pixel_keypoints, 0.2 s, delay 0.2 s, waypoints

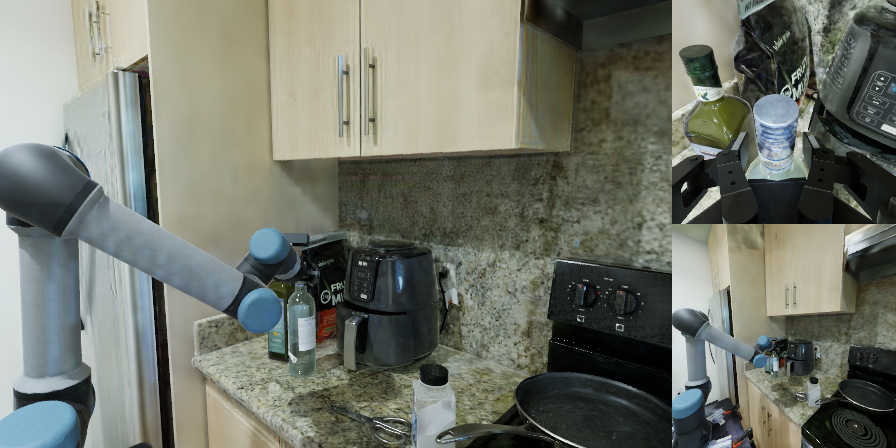R -94 153 1099, 15 38 91, 98 1 -17, 49. Camera 544, -1 -99 -13

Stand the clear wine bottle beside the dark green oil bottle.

R448556450441576458479579451
